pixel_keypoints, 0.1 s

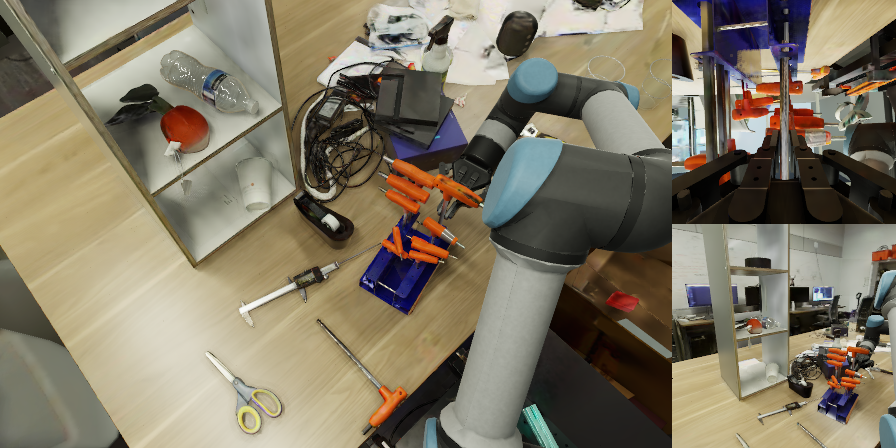R 222 -30 1003, -57 82 -10, 79 51 -34, 9. Camera 1048, -2 -46 -89

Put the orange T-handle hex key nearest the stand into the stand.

R640408502604478505613486508
